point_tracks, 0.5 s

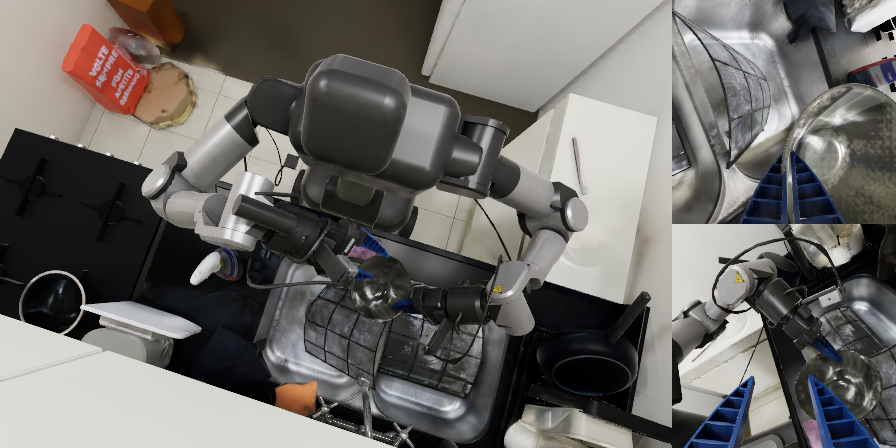R 79 79 755, 81 35 47, -52 80 30, 49. L 158 212 963, -76 16 63, -59 -58 -56, 3. Camera 1099, 0 -16 -99
0: (326.1, 243.7, 0.699)
1: (384.7, 249.8, 0.745)
2: (365.7, 276.3, 0.765)
10: (441.1, 305.4, 0.887)
11: (395.2, 304.3, 0.956)
12: (399.8, 308.5, 0.969)

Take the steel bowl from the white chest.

0: (326.0, 243.7, 0.699)
1: (384.7, 249.6, 0.745)
2: (365.5, 276.4, 0.766)
10: (421.2, 301.1, 0.856)
11: (378.2, 300.6, 0.935)
12: (382.5, 305.5, 0.943)
